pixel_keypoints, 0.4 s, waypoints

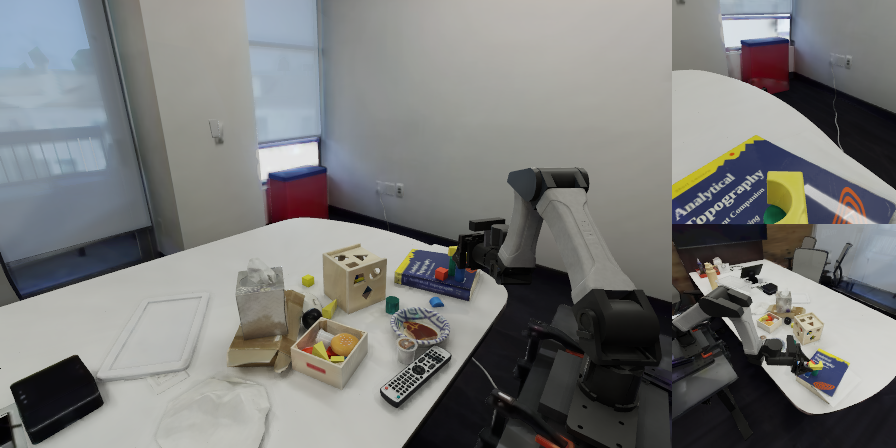R 383 103 1058, -22 -22 95, 97 -10 20, 50. Camera 602, -2 -93 -36

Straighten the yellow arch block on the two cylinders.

R650571500617552501634548499
